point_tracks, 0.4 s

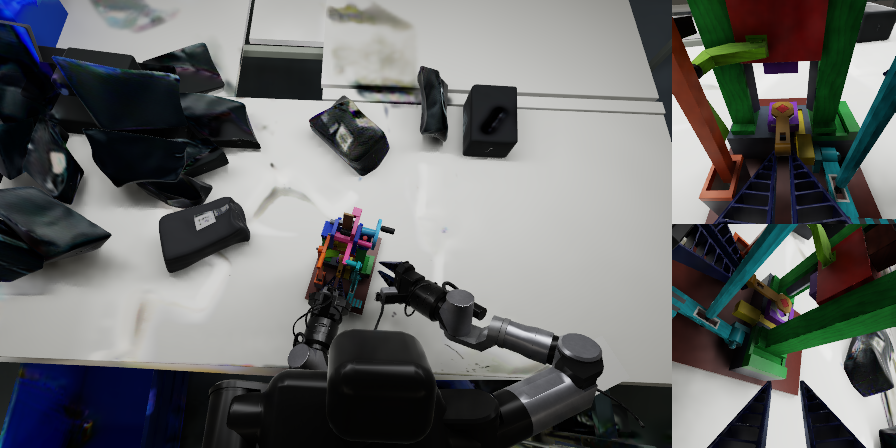R 132 129 1227, -65 -33 69, 7 -92 -37, 28. L 4 163 1251, 25 -76 61, 96 26 -7, 14. Camera 1298, 2 -38 -93
0: (412.5, 285.4, 1.144)
1: (380.1, 275.1, 1.236)
2: (381.8, 260.6, 1.218)
10: (327.0, 313.9, 1.178)
11: (342.9, 280.0, 1.250)
12: (332.1, 276.9, 1.252)

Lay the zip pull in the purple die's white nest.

0: (412.6, 285.3, 1.145)
1: (380.1, 275.2, 1.237)
2: (381.9, 260.4, 1.218)
10: (327.7, 307.9, 1.162)
11: (341.1, 277.0, 1.248)
12: (334.7, 275.2, 1.249)
